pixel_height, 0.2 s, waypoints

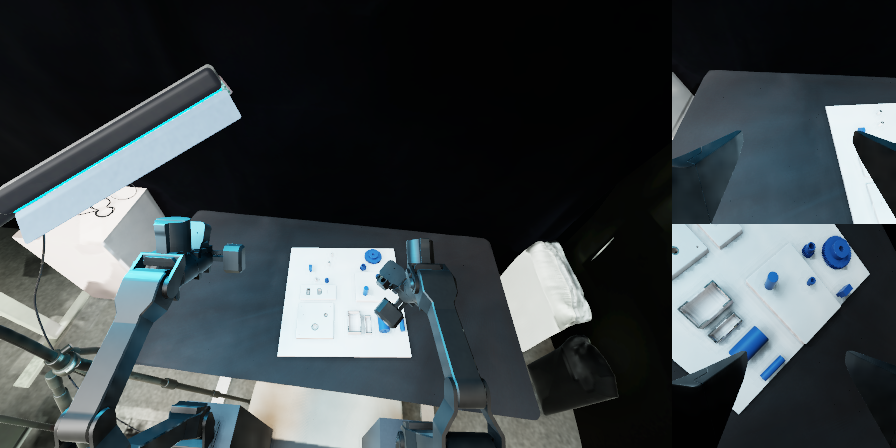R 179 694 363, -7 91 40, 68 -26 69, 75. L -290 574 419, 5 63 78, 100 0 -6, 86. Camera 861, 1 75 66, 100 -1 0

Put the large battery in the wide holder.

R398296154495489496501 L217249287500500500500
